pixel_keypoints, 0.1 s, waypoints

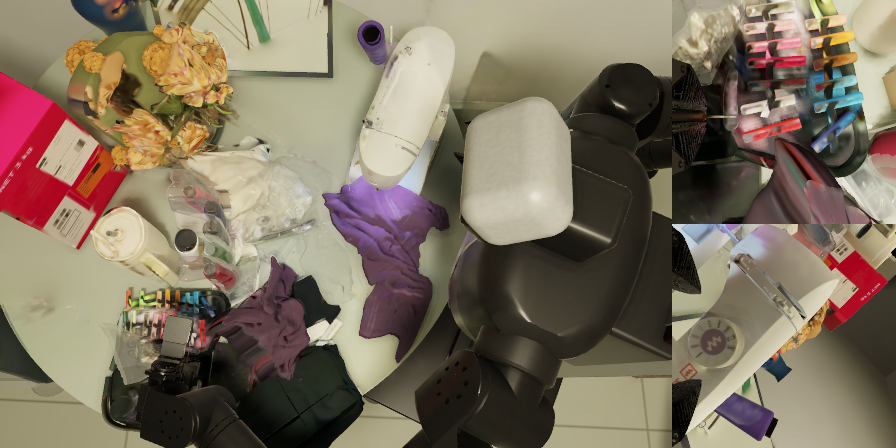R 262 -178 1114, -95 -30 10, 20 -83 -53, 67. L -319 293 1143, -8 1 100, 98 20 8, 8. Camera 1258, 0 -28 -96

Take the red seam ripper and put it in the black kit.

R681394499618398501633339496 L338727503355706502346703503
